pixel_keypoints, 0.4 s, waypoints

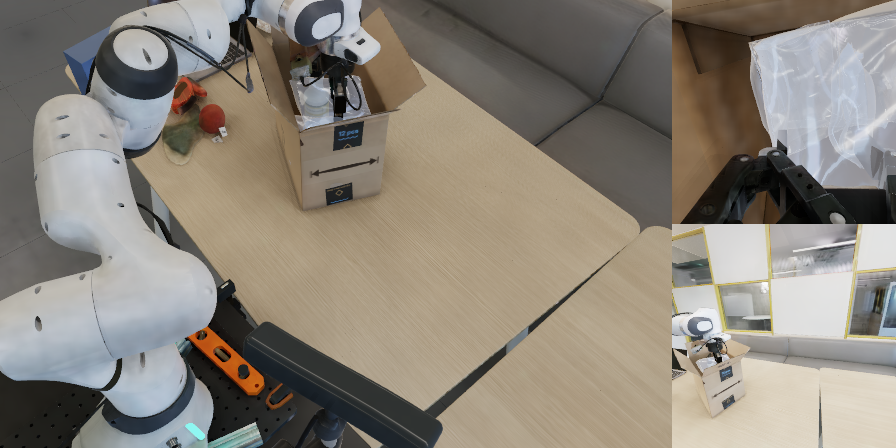R 2 -262 1303, -2 64 77, -10 -77 63, 60. Camera 1098, 1 -62 -78

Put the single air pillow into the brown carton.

R503289543503358552501341532
